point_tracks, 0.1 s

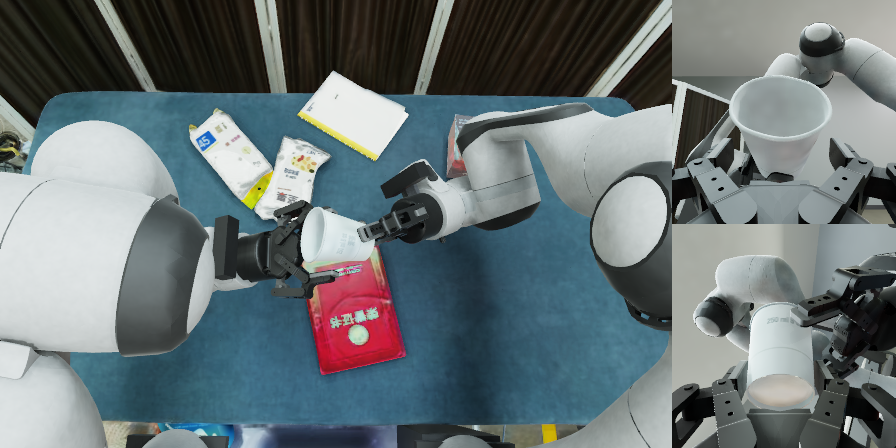R 27 23 638, -77 24 -59, -51 32 80, 58. L -5 27 637, 87 -19 -45, 2 93 -36, 85. Camera 873, 1 -36 -93
0: (411.0, 220.0, 0.708)
1: (370.3, 231.5, 0.607)
2: (341.2, 247.4, 0.669)
10: (265.3, 256.0, 0.691)
11: (332.8, 278.5, 0.618)
12: (331.6, 209.3, 0.656)

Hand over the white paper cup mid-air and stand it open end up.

0: (411.2, 220.2, 0.708)
1: (370.5, 231.7, 0.607)
2: (341.3, 247.6, 0.669)
10: (268.8, 255.0, 0.687)
11: (337.2, 277.3, 0.615)
12: (335.6, 207.8, 0.653)
